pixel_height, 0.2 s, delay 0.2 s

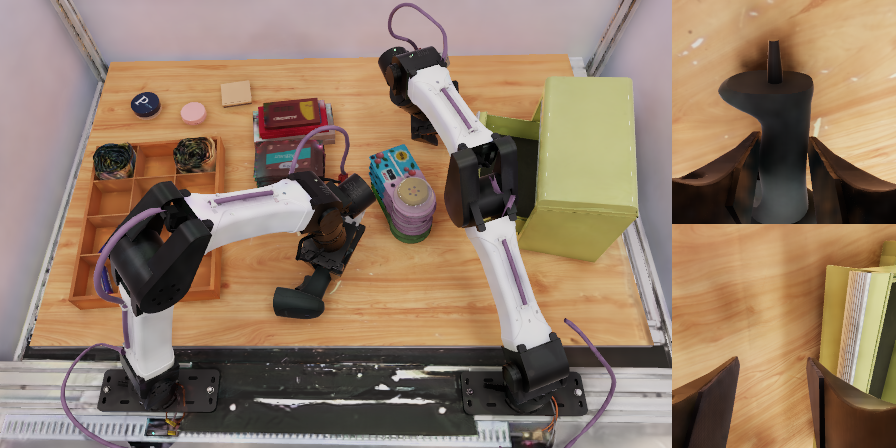R 200 881 688, 54 79 31, 84 -50 -20, 50. L -45 906 407, 9 98 16, 89 0 -46, 35. Camera 936, -3 88 48, 100 3 0

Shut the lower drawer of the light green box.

R447136055499500500500 L327268030500500500535
